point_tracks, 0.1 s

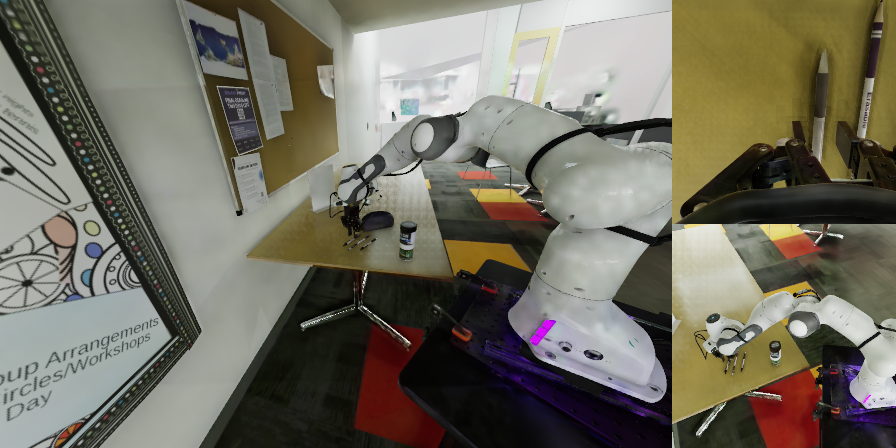R 85 53 1127, 8 89 46, 73 26 -64, 33. Camera 590, -7 -89 -45
0: (351.8, 212.9, 1.072)
1: (348.9, 233.0, 1.143)
2: (357.0, 236.1, 1.110)

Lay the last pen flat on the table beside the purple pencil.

0: (351.7, 200.9, 1.042)
1: (345.7, 221.5, 1.126)
2: (360.3, 226.3, 1.067)
